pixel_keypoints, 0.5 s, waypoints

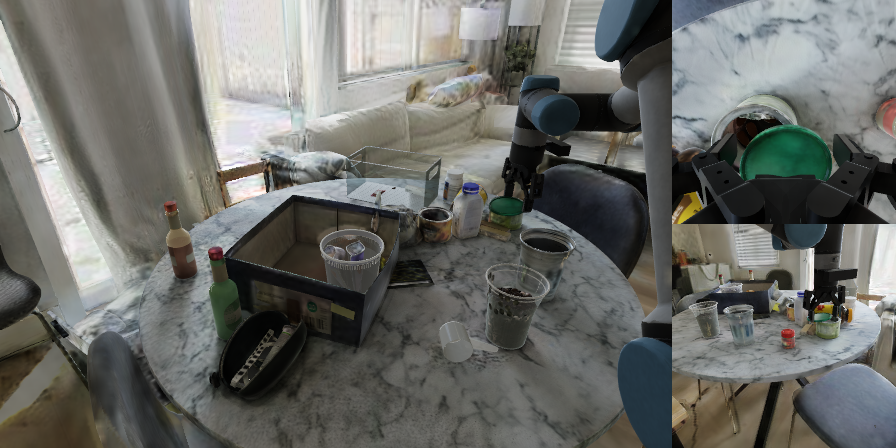R 459 -56 1050, 2 89 46, 13 45 -88, 85. Camera 520, -3 -89 -46

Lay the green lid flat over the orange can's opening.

R689400500674460484686476518
